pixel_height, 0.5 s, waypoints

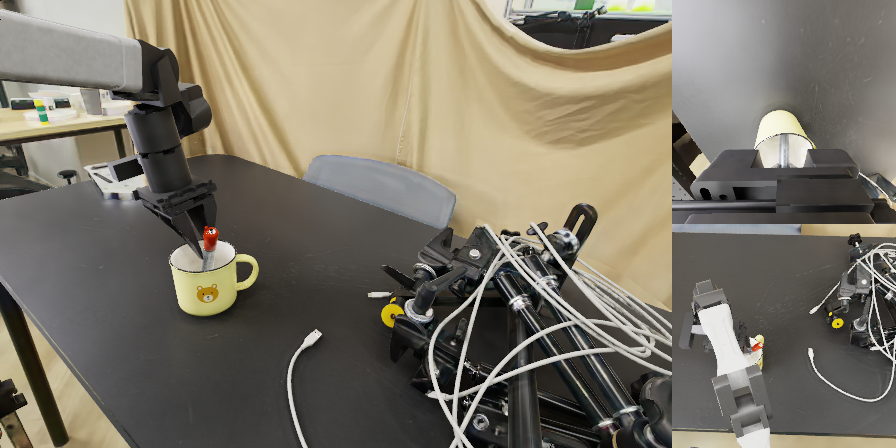R -172 298 495, 17 99 2, 69 -13 72, 15. Camera 399, 2 45 89, 100 -5 0

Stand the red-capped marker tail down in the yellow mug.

R205259084496500500485
